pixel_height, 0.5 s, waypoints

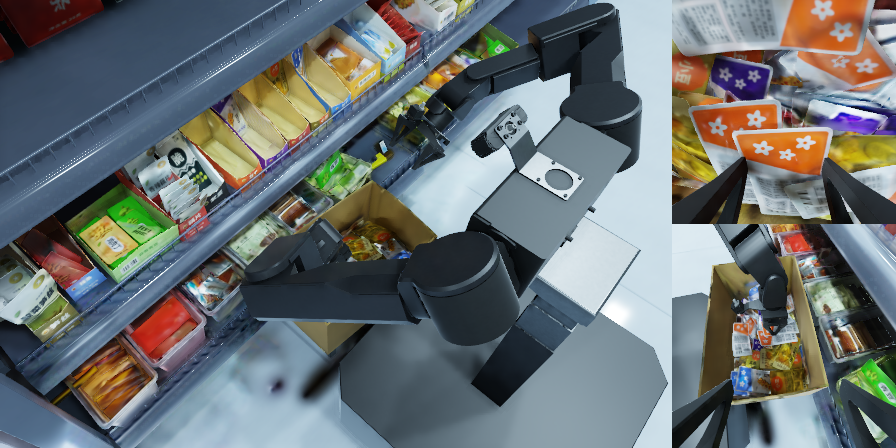R 162 914 816, -65 64 -42, -55 0 84, 83. L -5 1194 662, 19 98 5, -69 17 -71, 56. Camera 1455, 0 83 56, 100 0 0

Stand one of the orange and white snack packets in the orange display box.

R405153542500500500501 L340270280499499499496
